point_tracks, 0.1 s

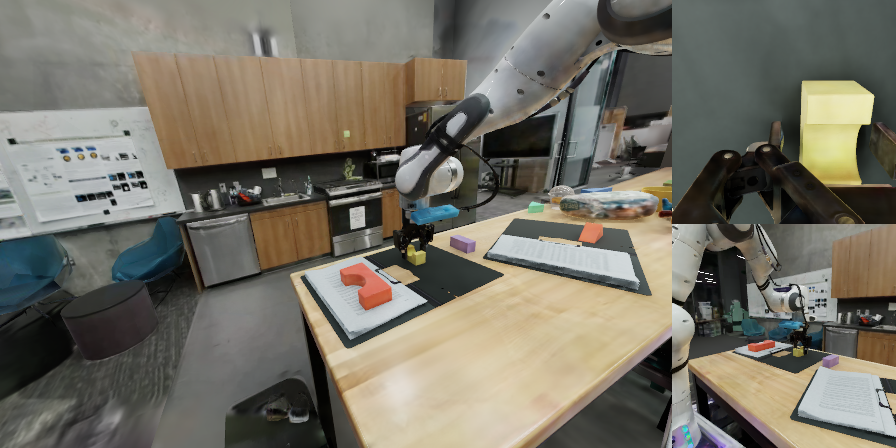R 257 103 759, 10 95 30, -94 19 -29, 63. Camera 369, -10 -95 -30
0: (413.8, 220.6, 0.723)
1: (424.0, 252.4, 0.771)
2: (402.9, 258.1, 0.747)

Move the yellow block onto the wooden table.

0: (413.9, 220.7, 0.723)
1: (423.7, 252.6, 0.770)
2: (403.5, 258.0, 0.748)
